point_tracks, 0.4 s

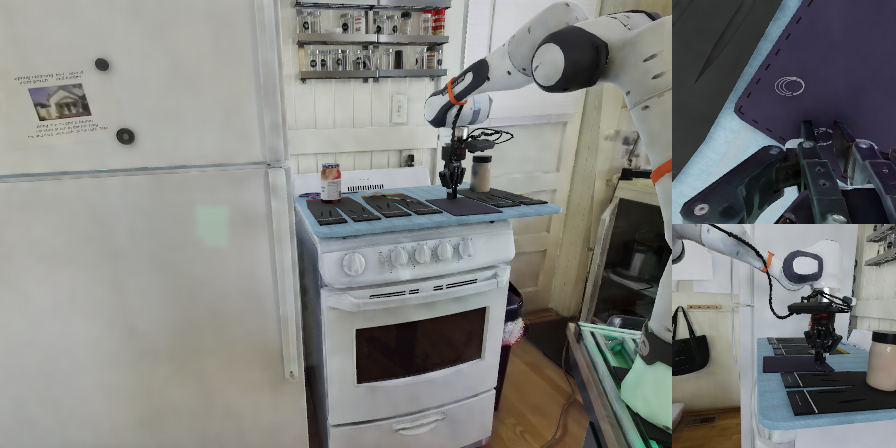R 381 -95 1142, 5 96 27, -72 22 -66, 18. Camera 311, -4 -96 -28
0: (453.3, 158.4, 1.109)
1: (454.5, 194.3, 1.155)
2: (448.8, 196.2, 1.130)

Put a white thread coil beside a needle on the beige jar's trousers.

0: (454.2, 144.4, 1.095)
1: (453.7, 181.7, 1.135)
2: (450.6, 182.6, 1.121)
